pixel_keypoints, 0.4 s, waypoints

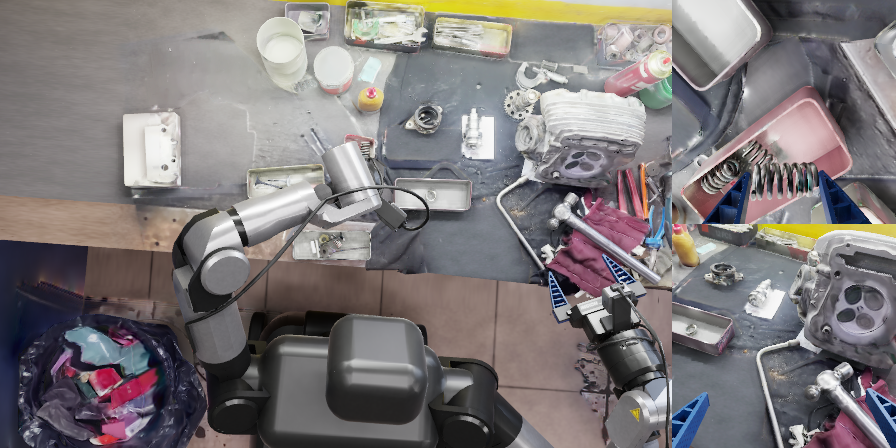R 459 87 1176, -24 -76 60, 95 -32 -3, 101. L 53 -82 1325, 12 -3 99, -64 76 10, 42. Camera 1403, 0 -5 -100

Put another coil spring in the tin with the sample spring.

L519443530512465528534426527
